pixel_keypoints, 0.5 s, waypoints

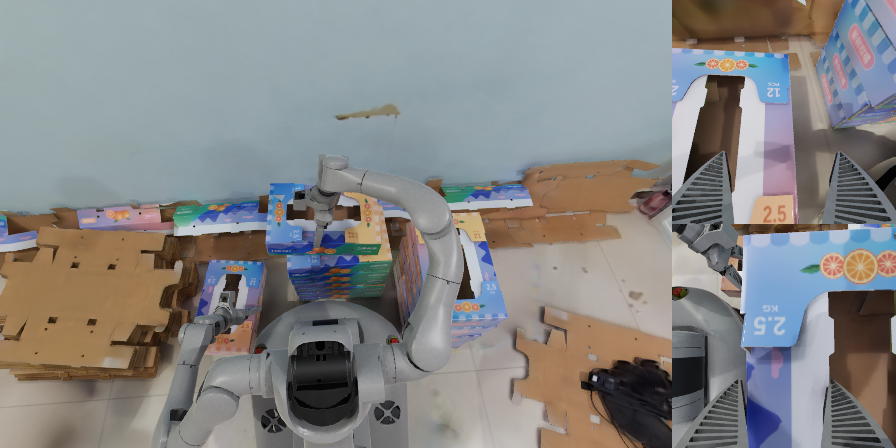R -67 30 1292, -16 55 82, -2 -83 56, 93. L -373 341 1529, 14 1 99, 99 2 -14, 118. Camera 1746, -1 -50 -86

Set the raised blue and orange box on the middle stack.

R494492520492541521491504516 L399630516428623513394619515
